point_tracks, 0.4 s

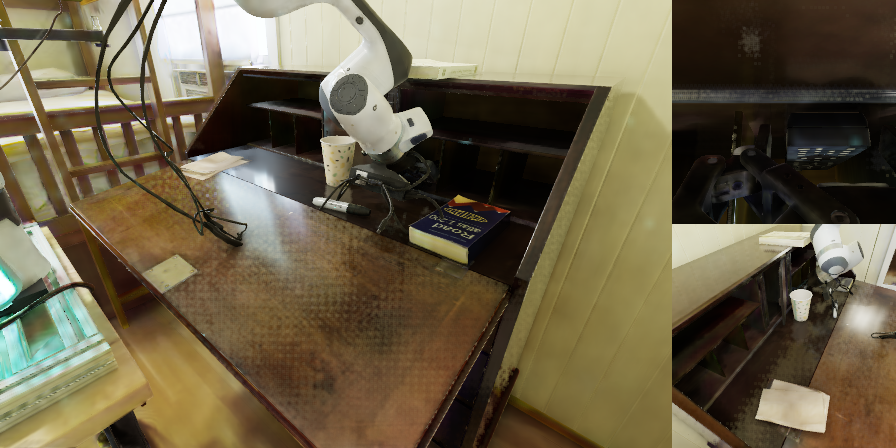R 195 -112 809, 52 29 81, -74 -31 59, 76. Camera 299, 0 -88 -47
0: (397.4, 156.3, 0.713)
1: (433.2, 183.2, 0.781)
2: (398.5, 174.2, 0.838)

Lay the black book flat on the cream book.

0: (391.7, 152.7, 0.692)
1: (428.9, 180.3, 0.761)
2: (393.7, 171.5, 0.817)
